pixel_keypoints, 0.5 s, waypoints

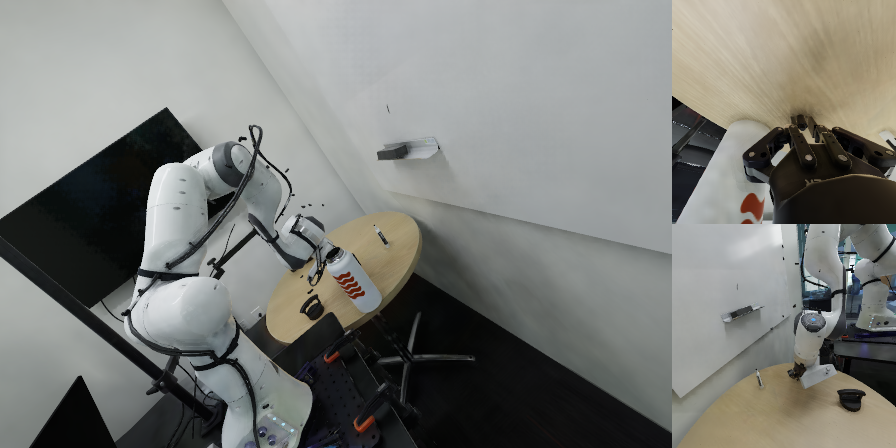R 101 204 1184, 79 59 12, 32 -59 74, 26. Camera 654, -54 -76 -36

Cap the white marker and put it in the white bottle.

R496538501522569509523564493
